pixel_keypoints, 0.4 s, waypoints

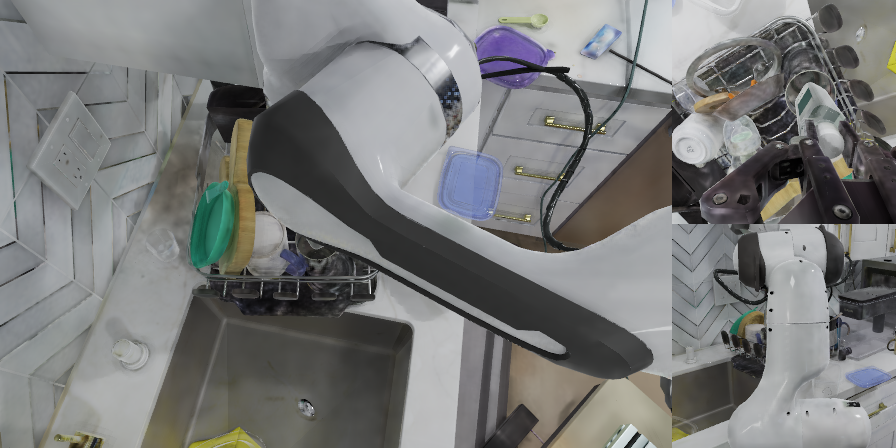R -24 -29 601, -2 44 90, -52 77 -38, 24. Camera 814, 1 -45 -89

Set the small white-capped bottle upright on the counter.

R548422392543496405534515419
